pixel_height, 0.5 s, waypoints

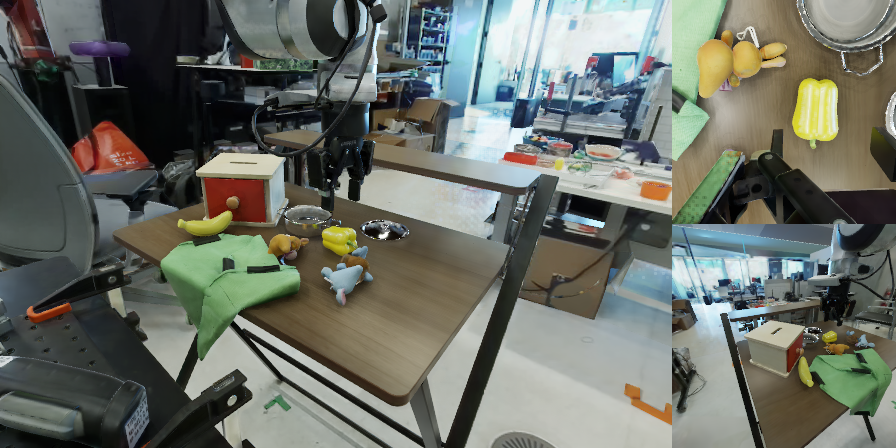R 15 230 616, -1 100 -1, 65 2 76, 67. Camera 323, 1 40 91, 100 -3 0

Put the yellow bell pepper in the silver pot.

R339234033500506499501
